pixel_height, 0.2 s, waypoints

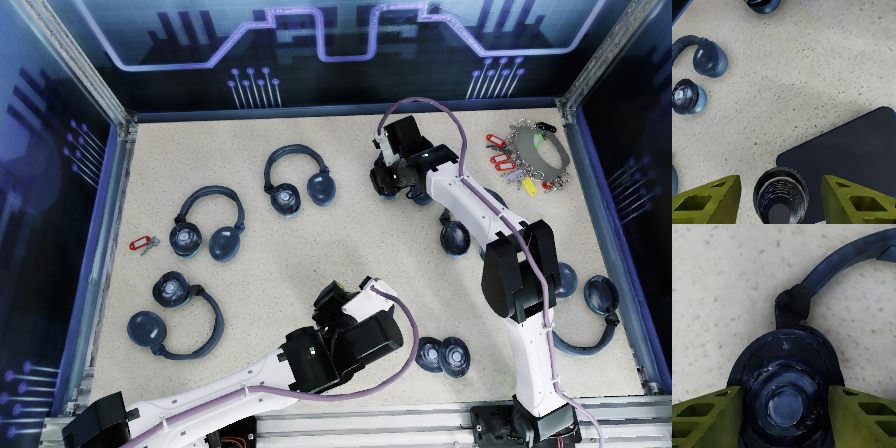R 113 867 499, -19 89 43, 91 -1 41, 44. L 12 764 187, 12 70 70, 73 42 -54, 44. Camera 917, -1 92 40, 100 1 0

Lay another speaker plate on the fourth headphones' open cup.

R387177043501497501476 L348298154500499500499
